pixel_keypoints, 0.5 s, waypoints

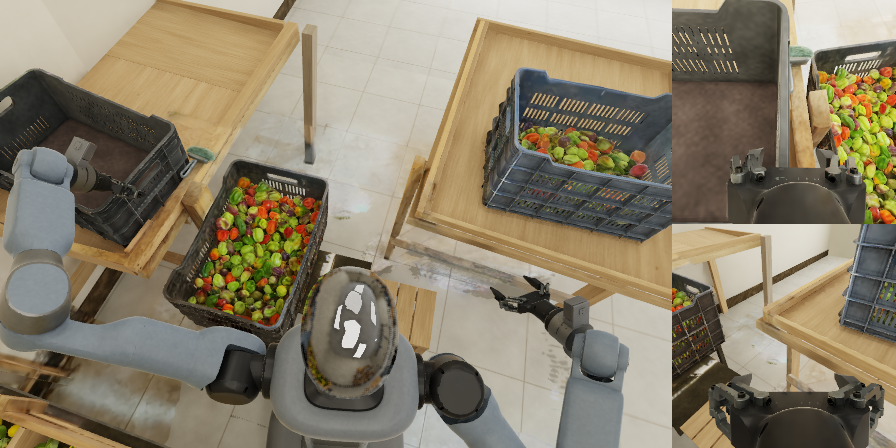R 475 161 1053, -27 -38 88, 95 -27 18, 103. L -590 -98 1107, 14 7 99, 91 38 -15, 68. Camera 1999, 1 -50 -87

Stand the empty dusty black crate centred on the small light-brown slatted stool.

L273441512304455516299452506
